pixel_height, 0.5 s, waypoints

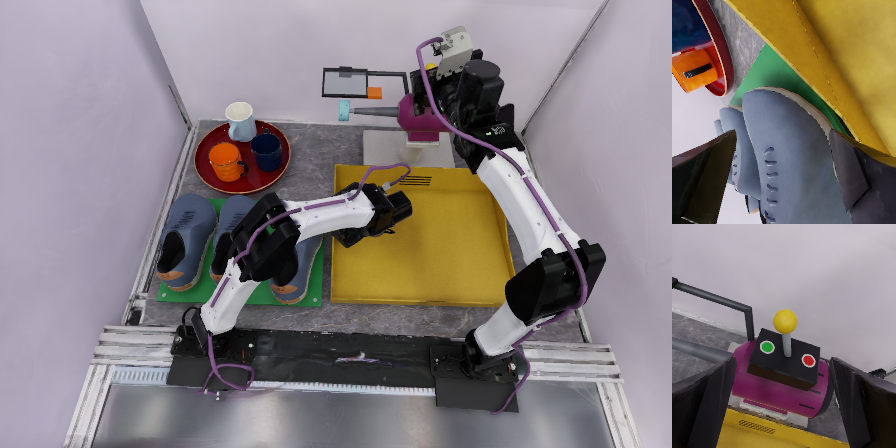R 223 515 651, -16 13 98, 95 -26 19, 83. L -4 805 486, -37 70 61, 43 71 -55, 83. Camera 903, 1 86 50, 100 -2 0

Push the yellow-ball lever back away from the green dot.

R433079384501500500466 L330213124500500500501
